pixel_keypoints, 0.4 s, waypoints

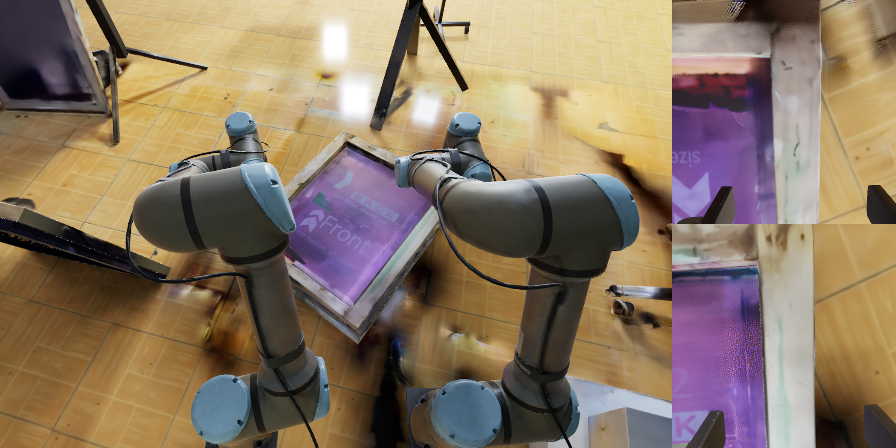R 317 -76 1253, 2 54 84, 79 51 -34, 87. L -227 -86 1275, 2 54 84, -79 -51 35, 87. Camera 1224, -2 -53 -85

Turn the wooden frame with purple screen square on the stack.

done
